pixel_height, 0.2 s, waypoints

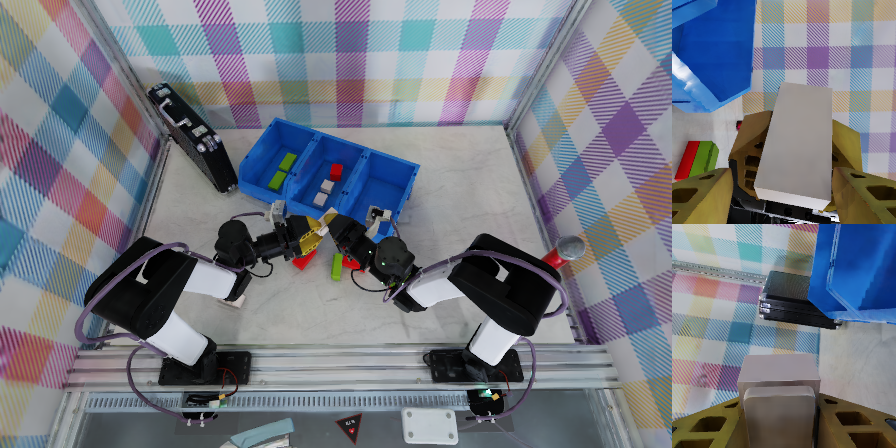R -25 682 398, -72 -1 69, 11 98 14, 31. L -54 691 377, 94 2 34, 2 -100 0, 52. Camera 852, -1 87 50, 100 1 0

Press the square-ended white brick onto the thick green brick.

R336226169499500500469 L309241147500509507501
